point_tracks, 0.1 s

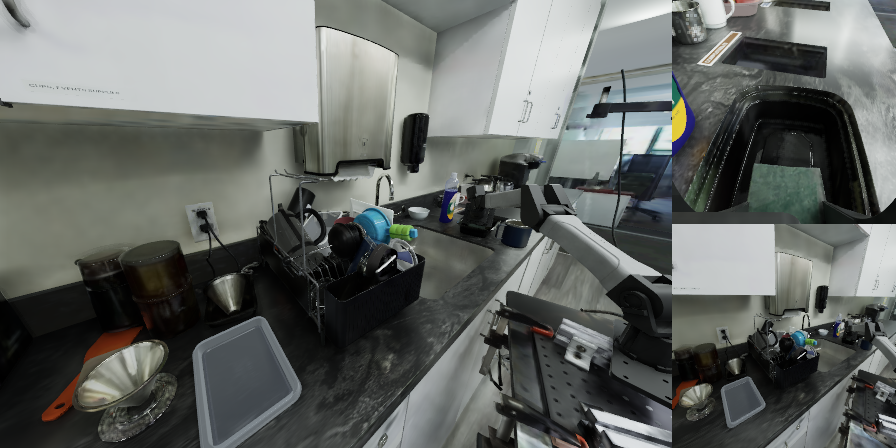R 688 14 1025, 58 23 78, 76 18 -62, 63. Camera 410, -1 -94 -35
0: (475.2, 221.0, 0.931)
1: (467.1, 225.3, 1.051)
2: (487.0, 228.5, 0.999)

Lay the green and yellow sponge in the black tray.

0: (475.6, 220.6, 0.933)
1: (465.3, 224.4, 1.057)
2: (487.9, 228.1, 1.001)
